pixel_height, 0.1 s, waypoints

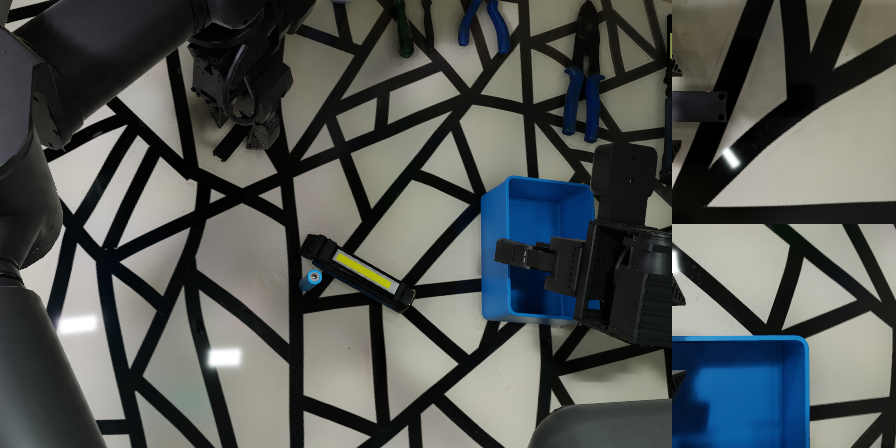R 397 727 160, 1 95 31, 100 0 -5, 42. L 53 823 329, 0 100 0, 83 0 -56, 41. Camera 853, 21 95 24, 98 -22 0

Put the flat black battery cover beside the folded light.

R523252126500500500501 L238128024501500500499
